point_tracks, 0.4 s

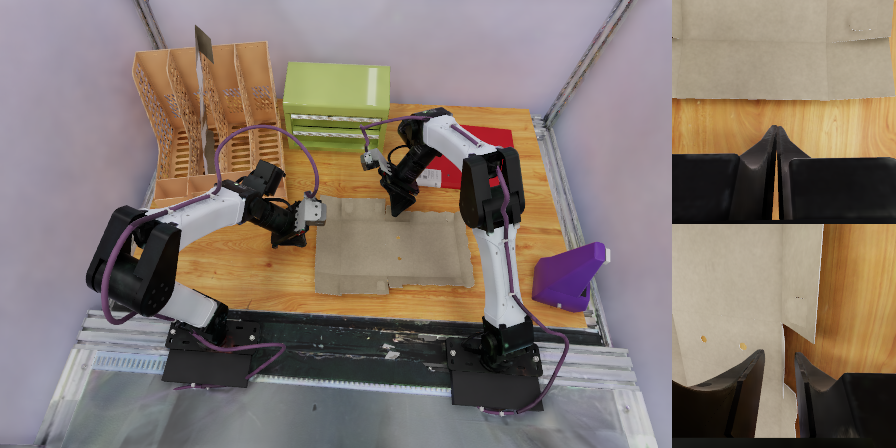R 148 -41 1006, -52 68 52, 1 -60 80, 28. L -77 44 927, 70 37 61, 0 85 -52, 0. Camera 895, 0 -50 -87
0: (422.8, 173.6, 0.943)
1: (394.1, 213.5, 0.987)
2: (392.2, 203.0, 1.025)
10: (262.7, 223.8, 0.853)
11: (303.6, 246.3, 0.921)
12: (304.0, 238.9, 0.932)

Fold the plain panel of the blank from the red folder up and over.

0: (444.4, 175.9, 0.881)
1: (408.6, 212.1, 0.942)
2: (406.6, 198.3, 0.972)
10: (263.1, 226.4, 0.860)
11: (303.9, 248.0, 0.929)
12: (304.2, 240.6, 0.939)
